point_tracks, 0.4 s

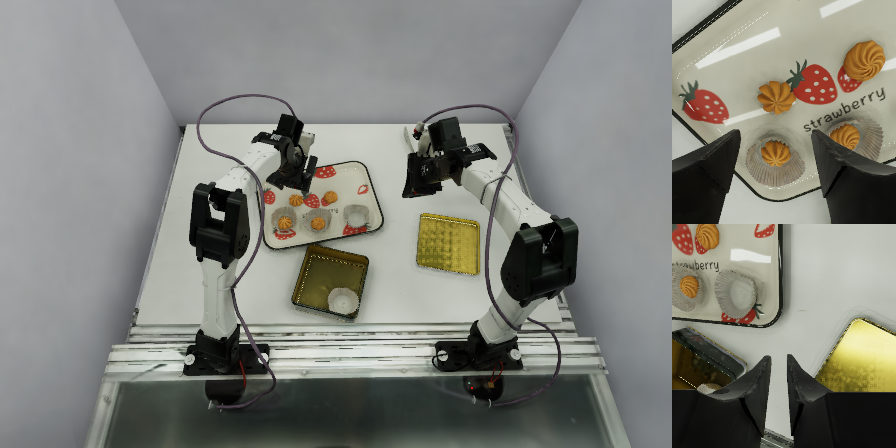R 187 -82 960, -37 5 93, 93 -3 37, 14. L -123 -103 1067, 10 15 98, 96 24 -14, 62. Camera 952, 0 -50 -86
0: (436.5, 185.3, 0.849)
1: (402.2, 192.4, 0.954)
2: (413.5, 192.3, 0.967)
10: (283.2, 176.6, 0.949)
11: (306.7, 191.5, 1.061)
12: (280.1, 185.0, 1.072)

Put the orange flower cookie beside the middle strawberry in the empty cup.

0: (450.7, 191.6, 0.836)
1: (417.3, 195.3, 0.946)
2: (429.3, 195.1, 0.956)
10: (283.4, 176.8, 0.948)
11: (307.0, 191.8, 1.061)
12: (280.1, 185.1, 1.072)
